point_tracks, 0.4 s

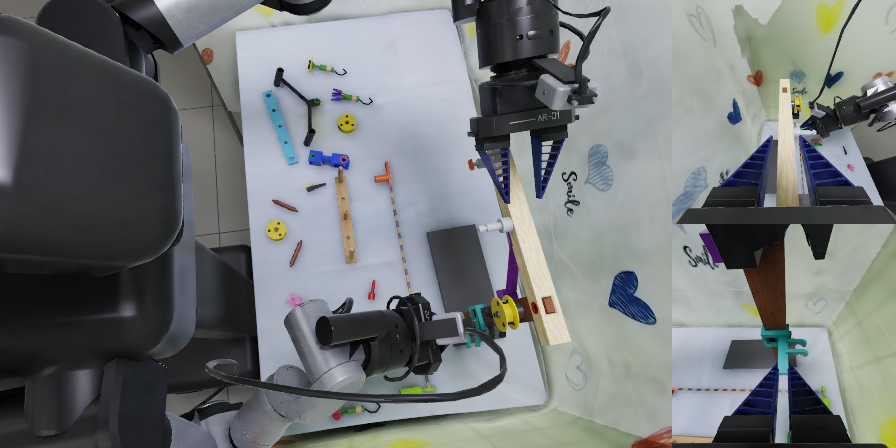R 201 181 733, 80 2 60, 17 95 -25, 14. L 238 -38 538, 15 97 19, -99 16 -4, 40. Camera 970, 0 -27 -96
0: (403.3, 339.0, 0.662)
1: (450.1, 319.3, 0.738)
2: (454.7, 339.1, 0.729)
10: (516.9, 96.6, 0.516)
11: (500.5, 197.6, 0.537)
12: (546.7, 190.1, 0.540)

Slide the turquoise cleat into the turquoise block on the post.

0: (402.2, 334.0, 0.664)
1: (449.9, 318.8, 0.738)
2: (452.6, 330.5, 0.733)
10: (516.9, 96.6, 0.516)
11: (500.3, 197.7, 0.537)
12: (547.0, 190.1, 0.540)
